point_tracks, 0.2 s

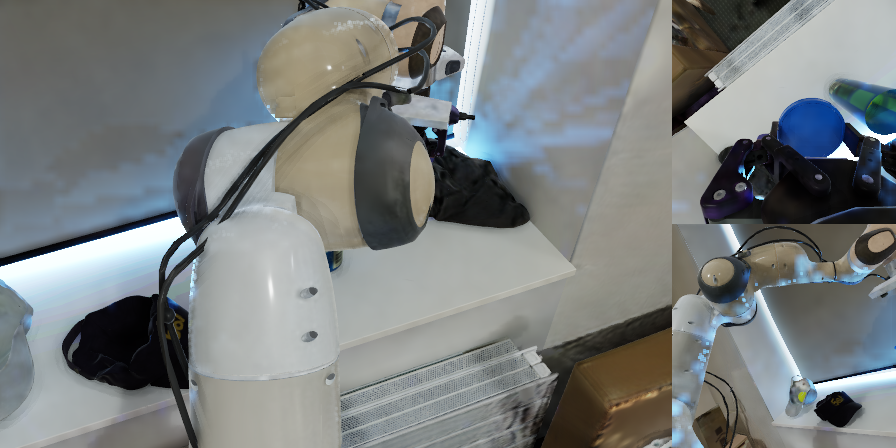R 107 -96 1098, -1 76 65, -97 -17 19, 77. Camera 907, 0 -75 -66
0: (404.9, 104.9, 1.019)
1: (428.0, 171.6, 1.089)
2: (371.4, 162.7, 1.107)

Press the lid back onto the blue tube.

0: (388.3, 101.4, 1.031)
1: (408.2, 165.6, 1.104)
2: (361.5, 160.6, 1.115)
